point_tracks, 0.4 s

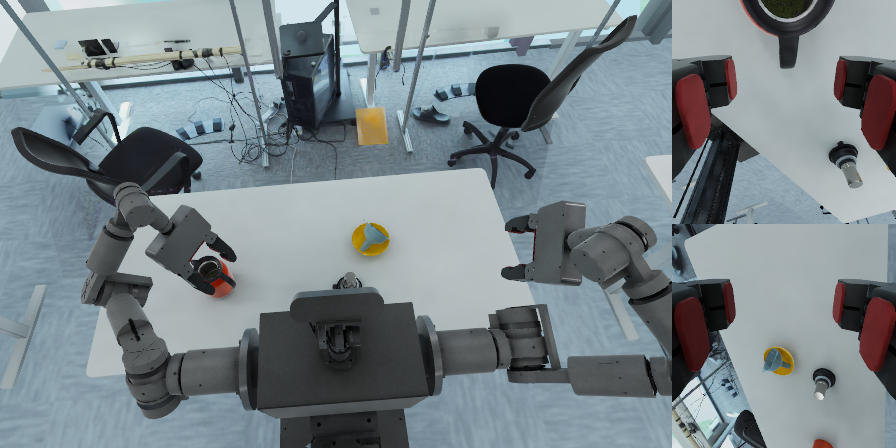R 493 74 1069, 1 13 99, -14 98 -13, 106. L -397 166 1295, 25 53 81, 49 -79 36, 106. Camera 1395, -2 -51 -86
0: (533.3, 247.3, 0.950)
1: (513.7, 228.3, 1.077)
2: (510.0, 272.8, 1.061)
10: (200.1, 256.8, 1.197)
11: (230.2, 257.8, 1.317)
12: (207.7, 288.8, 1.272)

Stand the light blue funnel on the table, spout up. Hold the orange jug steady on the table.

0: (492.3, 233.6, 1.049)
1: (479.5, 221.6, 1.180)
2: (479.0, 262.0, 1.152)
10: (199.7, 256.3, 1.197)
11: (229.8, 256.9, 1.317)
12: (208.1, 288.4, 1.271)
